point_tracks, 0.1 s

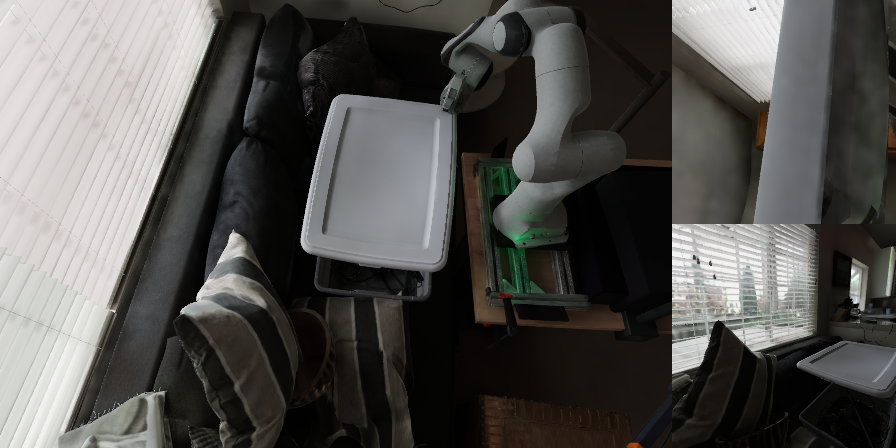R 349 -359 1381, -44 58 -69, -15 70 69, 14. Camera 1547, -1 -45 -89
0: (454.0, 97.9, 1.464)
1: (446.4, 107.4, 1.369)
2: (443.0, 116.8, 1.393)

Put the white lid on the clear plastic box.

0: (454.1, 98.5, 1.461)
1: (446.3, 109.4, 1.370)
2: (444.2, 114.9, 1.383)
